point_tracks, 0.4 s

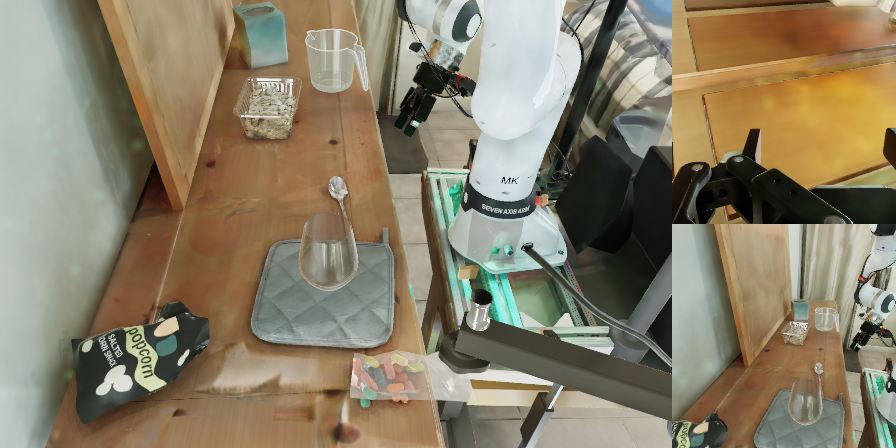R 162 -226 1238, -45 85 28, 13 37 -92, 87. Camera 610, 0 -75 -67
0: (426.7, 86.0, 1.205)
1: (396.9, 127.1, 1.287)
2: (408.0, 136.1, 1.189)

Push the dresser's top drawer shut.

done
